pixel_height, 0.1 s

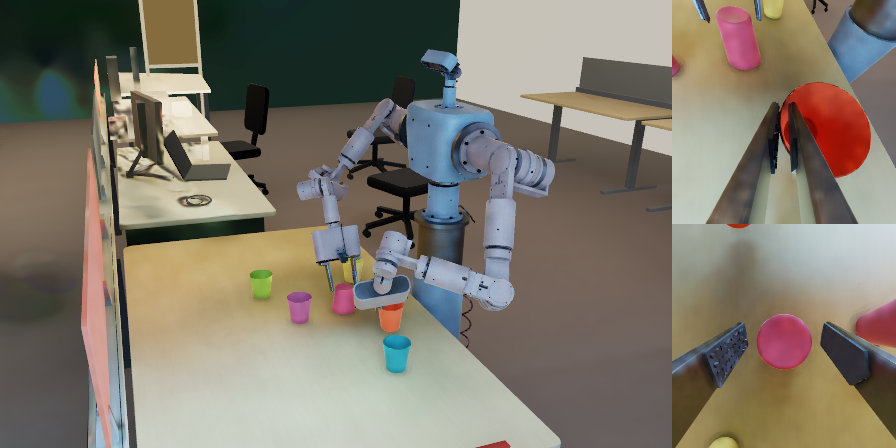R 25 844 1747, 17 90 -41, -94 2 -34, 74. L 125 832 1576, 2 69 72, 98 -14 11, 7. Camera 932, 0 34 94, 100 0 0

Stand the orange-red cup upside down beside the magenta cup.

R342276121494506492497 L377299128514491496493
